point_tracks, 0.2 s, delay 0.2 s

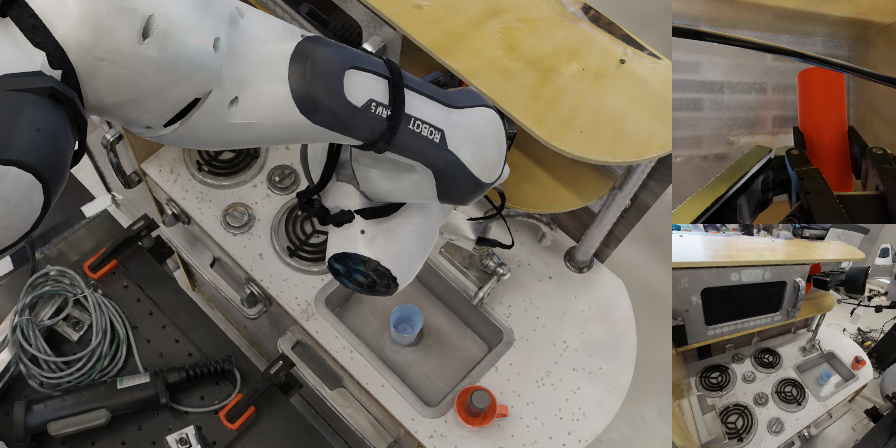R 166 -168 976, 41 -63 66, -90 -39 19, 32. Camera 1155, 0 -43 -90
0: (444.5, 138.0, 0.896)
1: (499.1, 88.3, 0.970)
2: (457.2, 72.5, 0.981)

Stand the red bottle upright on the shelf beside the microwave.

0: (432.4, 155.0, 0.919)
1: (474.1, 106.7, 1.002)
2: (458.6, 100.2, 1.006)
